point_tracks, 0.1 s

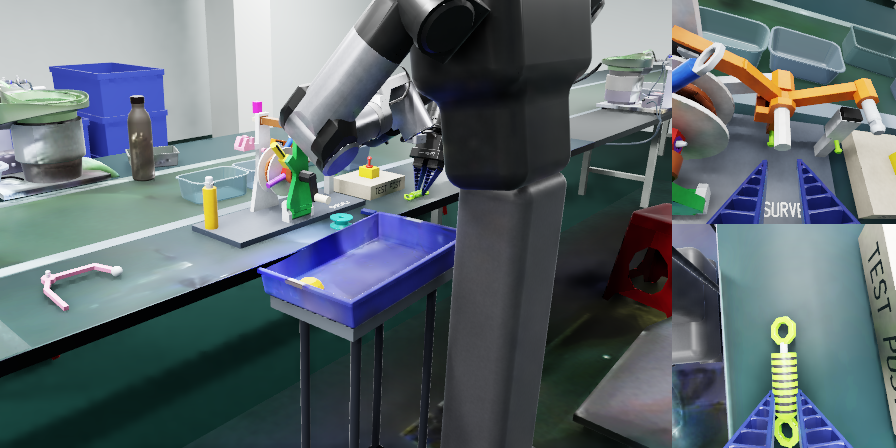R 220 -86 1639, -32 95 -7, -68 -18 71, 18. L -19 -164 1456, -58 21 79, 64 -48 60, 24. Camera 473, 1 -94 -33
0: (434.2, 148.0, 1.647)
1: (425.8, 192.1, 1.625)
2: (414.6, 190.1, 1.652)
10: (359.3, 136.9, 1.362)
11: (333.9, 149.4, 1.469)
12: (321.6, 157.4, 1.443)

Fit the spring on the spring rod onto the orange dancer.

0: (434.8, 143.6, 1.643)
1: (423.7, 187.4, 1.628)
2: (417.7, 186.4, 1.642)
10: (359.3, 136.8, 1.362)
11: (334.0, 149.3, 1.470)
12: (321.5, 157.4, 1.443)
